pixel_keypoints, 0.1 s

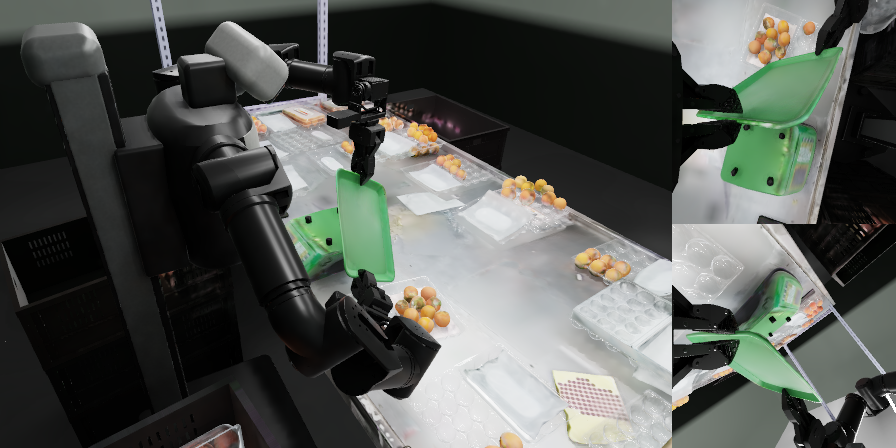R 59 127 1210, -16 -46 87, 56 -77 -30, 5. L 68 -117 1320, -9 87 49, -67 -42 61, 6. Camera 919, 0 -84 -54

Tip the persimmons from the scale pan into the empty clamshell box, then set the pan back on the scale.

R528604505516572506519563508 L511370520510432514514434517
